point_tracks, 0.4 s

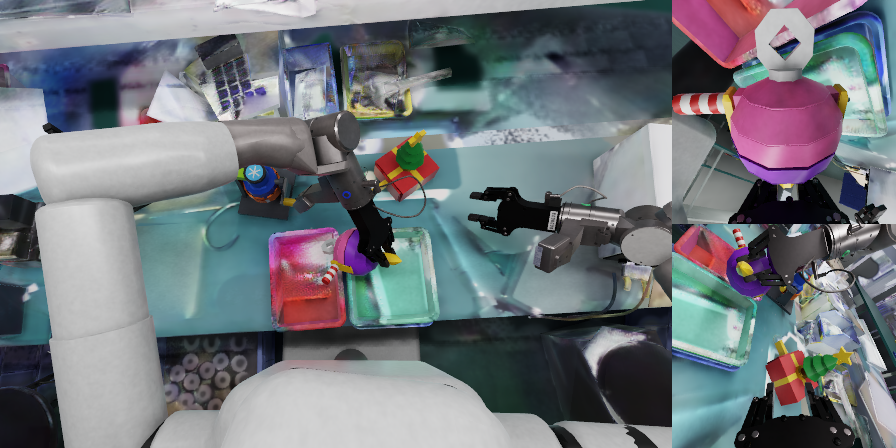R 272 -33 701, -82 -18 55, -9 -90 -44, 37. L 96 63 689, 43 75 51, 50 -67 55, 20. Camera 855, -4 -27 -96
0: (547.2, 217.6, 0.636)
1: (475.6, 220.3, 0.714)
2: (477.9, 193.2, 0.689)
10: (361.7, 208.4, 0.628)
11: (391.2, 249.5, 0.700)
12: (382.3, 264.6, 0.678)

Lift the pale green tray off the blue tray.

0: (534.7, 214.5, 0.645)
1: (467.1, 221.7, 0.728)
2: (465.3, 196.7, 0.703)
10: (358.5, 206.6, 0.629)
11: (387.5, 251.0, 0.695)
12: (384.3, 258.6, 0.682)
